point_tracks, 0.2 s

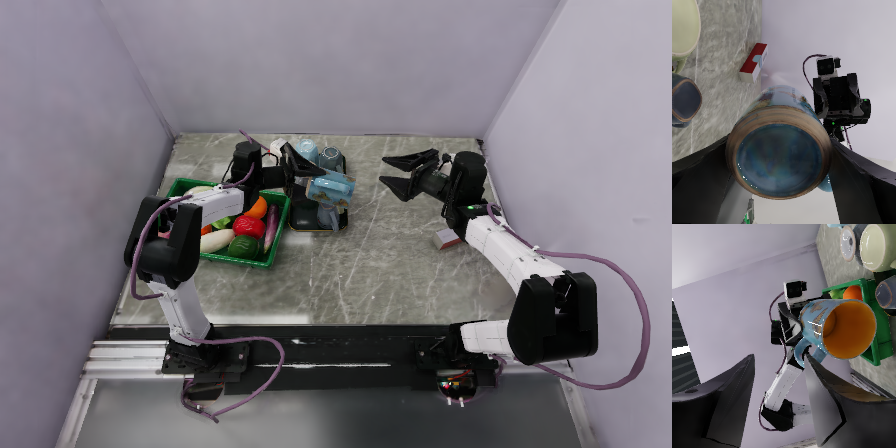R 124 -132 758, -69 -51 52, -3 74 68, 51. L -48 -109 837, 92 -16 35, 19 -58 -79, 87. Camera 863, 2 -51 -86
0: (430.4, 191.4, 0.696)
1: (390.2, 155.5, 0.734)
2: (386.0, 180.8, 0.782)
10: (272.5, 188.1, 0.795)
11: (321.0, 167.8, 0.794)
12: (314.9, 195.6, 0.879)

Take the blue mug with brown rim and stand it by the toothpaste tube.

0: (426.0, 190.2, 0.695)
1: (385.8, 153.5, 0.728)
2: (380.7, 178.7, 0.776)
10: (270.5, 182.8, 0.769)
11: (318.1, 163.6, 0.772)
12: (317.2, 181.2, 0.827)
